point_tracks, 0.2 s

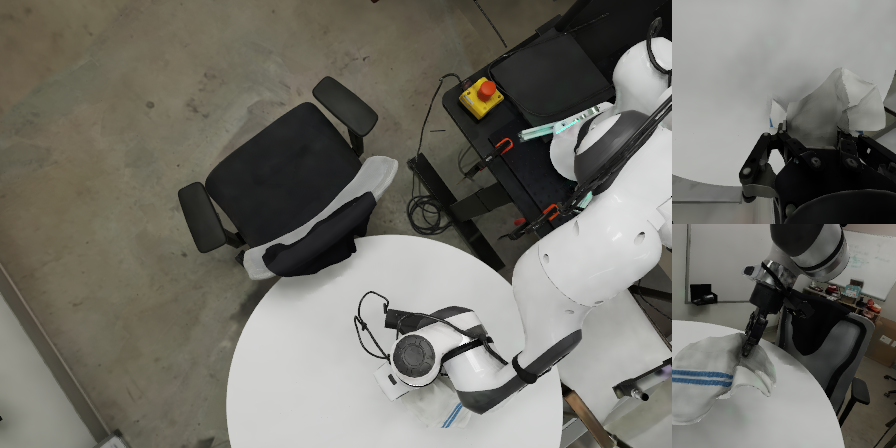R 195 338 1028, 20 34 92, 96 11 -25, 68. Camera 1210, 0 -11 -99
0: (417.4, 364.7, 0.918)
1: (399.9, 363.7, 1.039)
2: (437.7, 370.8, 1.017)

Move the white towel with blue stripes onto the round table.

0: (409.7, 361.1, 0.971)
1: (401.3, 363.8, 1.085)
2: (421.0, 367.7, 1.074)
